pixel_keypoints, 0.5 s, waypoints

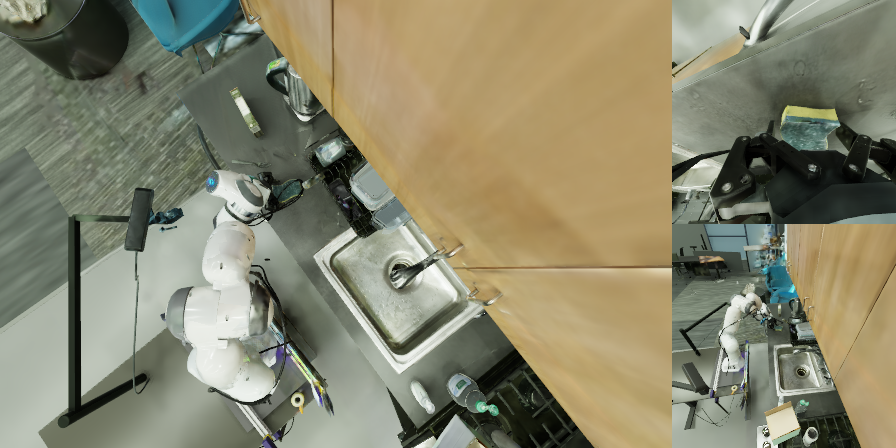R -217 -120 1260, 44 2 90, -24 -96 14, 89. Camera 1367, 1 -14 -99

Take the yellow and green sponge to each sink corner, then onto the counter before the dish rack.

R425449500447466502443442498
